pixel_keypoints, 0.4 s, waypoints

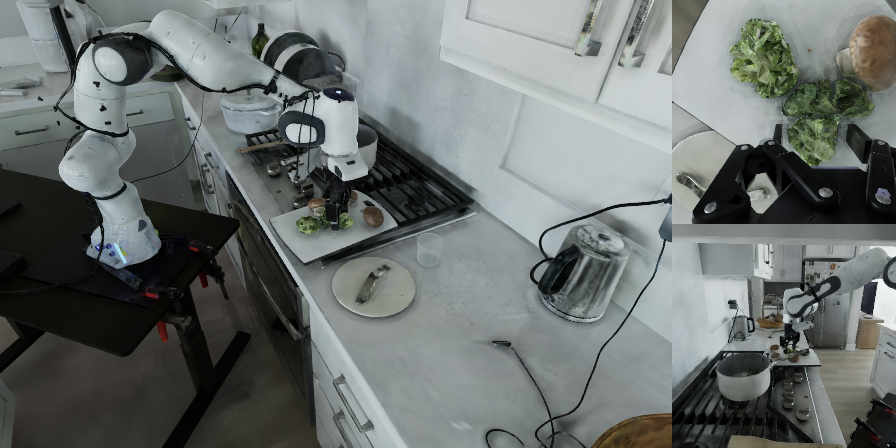R 9 -12 1122, 0 80 61, 32 -58 75, 68. Camera 744, 0 -80 -61

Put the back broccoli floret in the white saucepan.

R505443506501512509510487503
